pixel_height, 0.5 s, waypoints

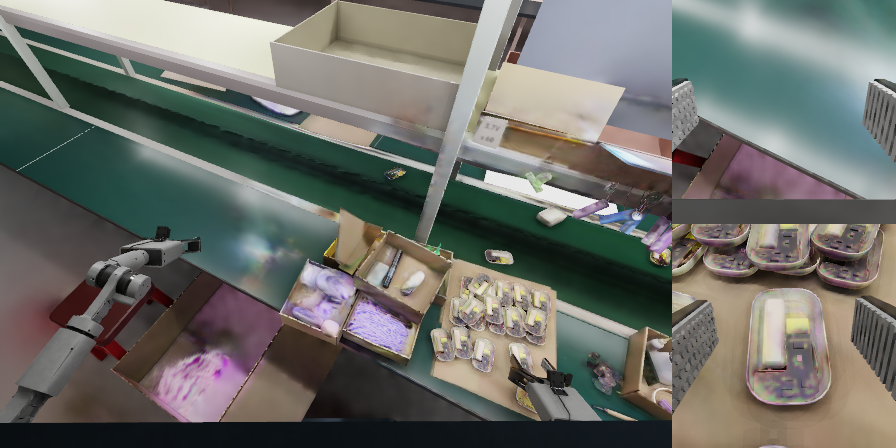R 481 837 247, 11 58 81, 99 -1 -13, 66. L -435 727 544, 0 67 74, 100 3 -3, 81. Base. Camera 889, 0 77 64, 100 0 0

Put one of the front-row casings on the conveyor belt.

R526363028500501500502 L183240161500500500500 B500500500
